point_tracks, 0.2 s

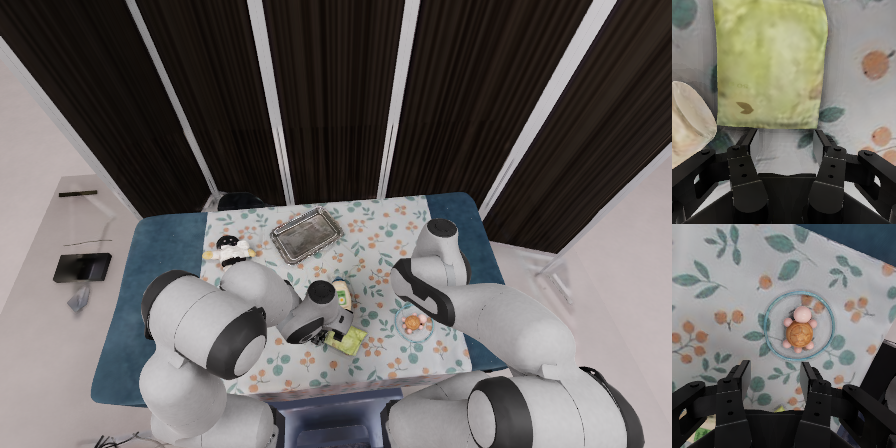R 243 206 1100, -2 61 80, 37 74 -56, 45. L -39 355 1182, -1 56 83, -40 76 -51, 50. Camera 1201, -1 -56 -83
0: (423.2, 271.4, 1.005)
1: (409.8, 282.2, 1.119)
2: (420.2, 300.0, 1.082)
10: (323.4, 319.2, 1.083)
11: (319.8, 341.3, 1.164)
12: (328.6, 321.9, 1.200)

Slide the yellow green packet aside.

0: (422.4, 274.1, 0.998)
1: (409.9, 282.4, 1.114)
2: (419.7, 300.9, 1.080)
10: (333.7, 322.2, 1.083)
11: (329.9, 344.2, 1.164)
12: (338.3, 324.8, 1.200)
